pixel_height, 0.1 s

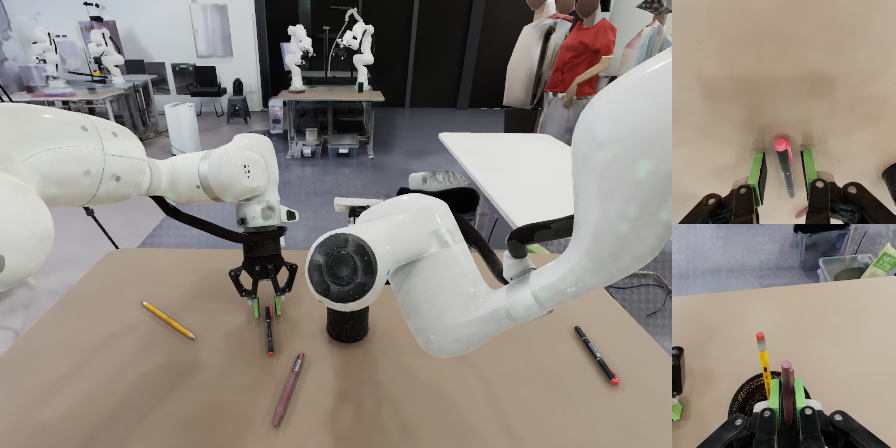R 43 415 585, 10 60 80, 99 -2 -12, 9. L -136 518 612, 8 91 -42, 98 0 20, 31. Camera 535, 0 47 89, 100 -1 0

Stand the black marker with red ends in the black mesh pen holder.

R357276120501500500491 L268310017500500500499
